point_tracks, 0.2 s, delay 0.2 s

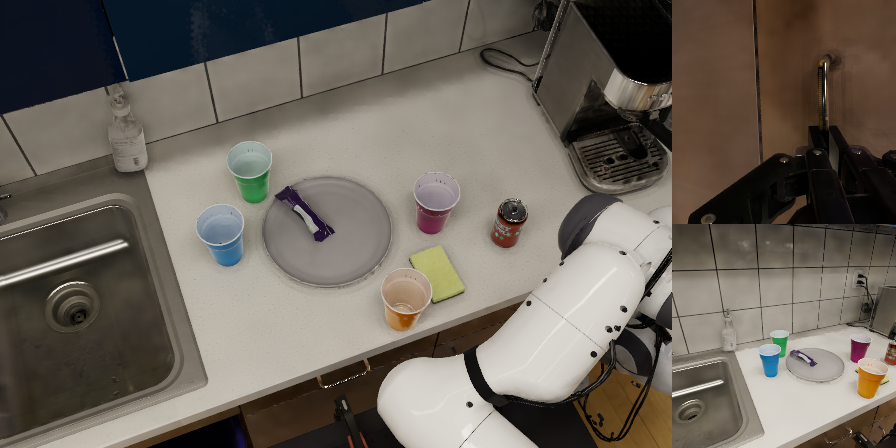R 436 177 1567, -53 -27 80, -19 -89 -42, 8. Camera 1427, 0 -53 -85
0: (588.8, 330.5, 1.471)
1: (543.5, 313.9, 1.573)
2: (542.6, 302.7, 1.561)

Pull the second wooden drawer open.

0: (600.6, 349.1, 1.449)
1: (553.7, 329.8, 1.550)
2: (553.0, 321.9, 1.541)
